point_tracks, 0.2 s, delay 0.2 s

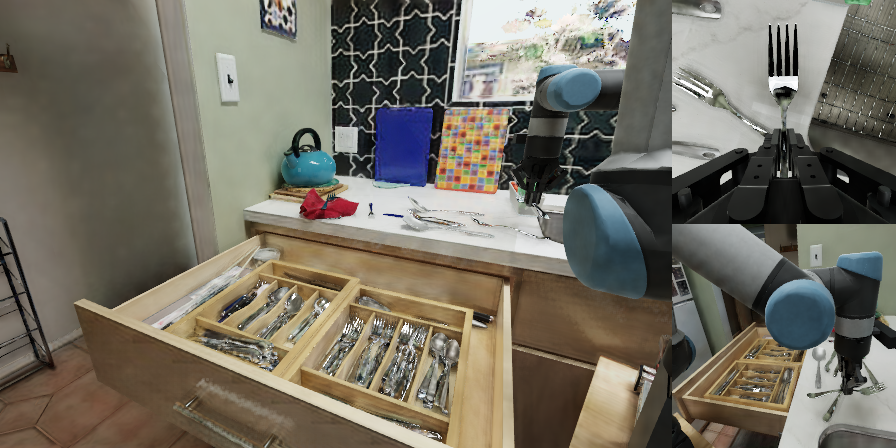R 497 -64 820, 0 94 33, 99 5 -16, 6. Camera 301, -1 -94 -33
0: (542.2, 150.4, 0.781)
1: (526.9, 198.6, 0.822)
2: (538.0, 199.0, 0.818)

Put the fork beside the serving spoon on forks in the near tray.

0: (542.0, 148.2, 0.778)
1: (528.0, 196.6, 0.819)
2: (536.6, 196.9, 0.816)
